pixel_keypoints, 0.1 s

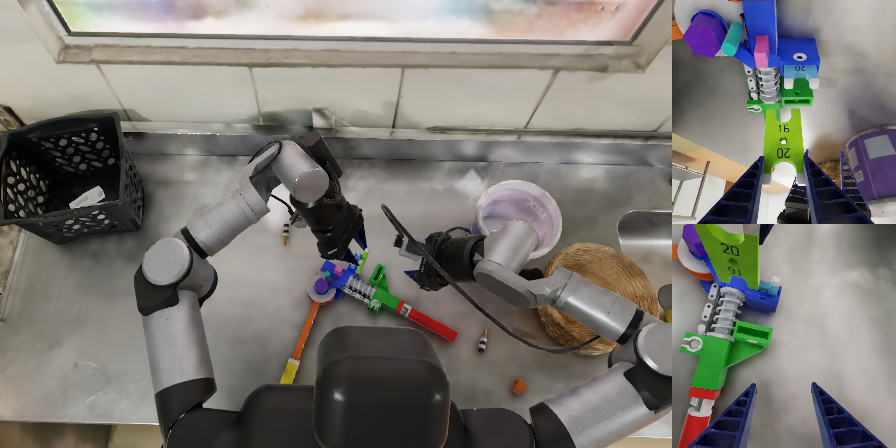R 163 82 1136, -51 7 86, 29 -93 25, 48. L 49 66 1090, 39 56 73, 47 -80 37, 36. Camera 1181, 1 -40 -92

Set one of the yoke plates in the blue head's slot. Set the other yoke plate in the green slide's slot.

R633543470600575481603533480 L519508523541548515537559528
